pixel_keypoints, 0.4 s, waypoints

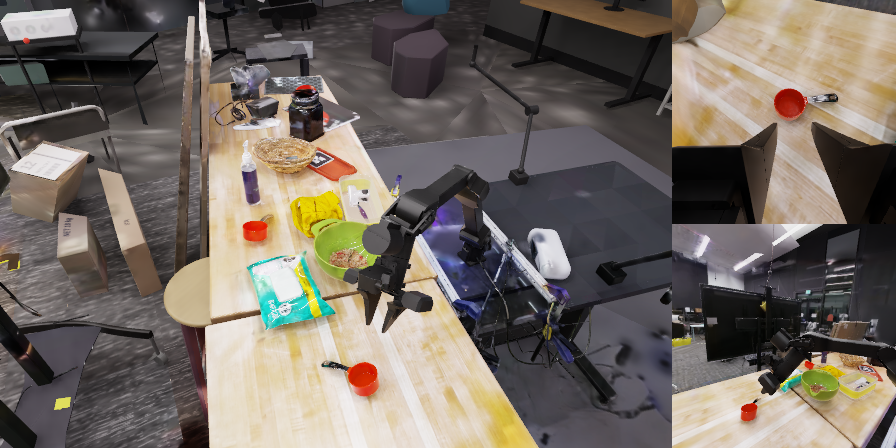R 84 202 860, -25 96 8, -75 -25 62, 35. Camera 831, 0 -77 -64

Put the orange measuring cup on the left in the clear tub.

R556586470554681467532668459
